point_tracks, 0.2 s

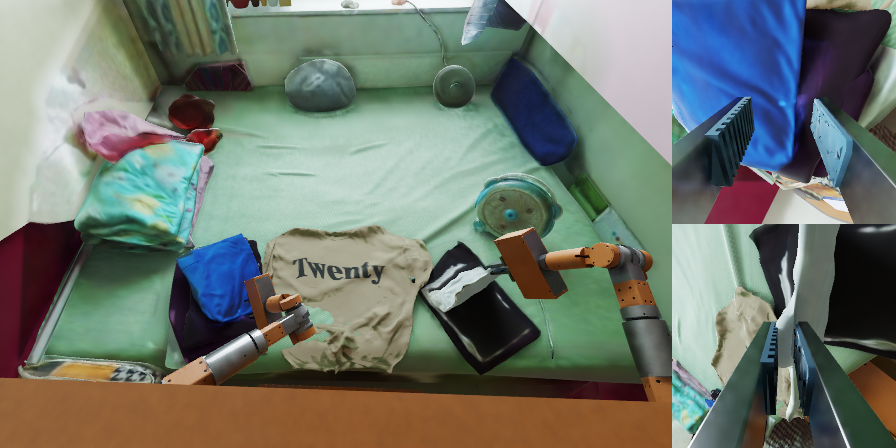R 429 120 864, -23 21 95, 44 89 -10, 9. L -247 246 937, -52 26 82, 32 94 -10, 38. Base. Camera 1009, -1 -61 -79
0: (530.7, 264.1, 0.750)
1: (492.2, 263.4, 0.865)
2: (497.4, 273.2, 0.863)
10: (265.5, 305.8, 0.839)
11: (254.7, 317.6, 0.934)
12: (248.9, 298.4, 0.940)
base: (0.000, 0.000, 0.000)

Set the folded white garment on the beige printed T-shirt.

0: (530.7, 265.6, 0.750)
1: (493.0, 266.1, 0.865)
2: (496.6, 272.8, 0.863)
10: (265.6, 305.7, 0.840)
11: (254.7, 317.5, 0.935)
12: (248.9, 298.4, 0.941)
